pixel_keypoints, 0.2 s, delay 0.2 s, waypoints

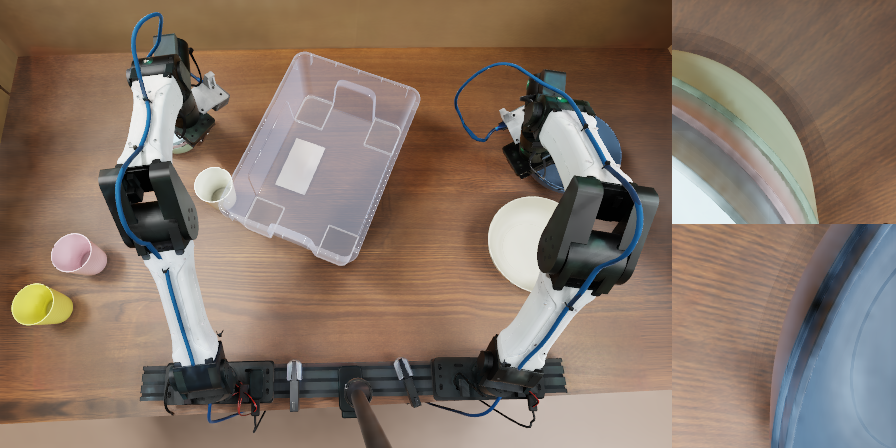R 407 -123 917, 33 19 92, 88 -42 -23, 45. L -309 -194 947, -15 18 97, 78 62 1, 46. Camera 898, 0 -30 -95

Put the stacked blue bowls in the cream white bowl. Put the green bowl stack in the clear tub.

R700383508680423506708404509 L346333508367383506346357507
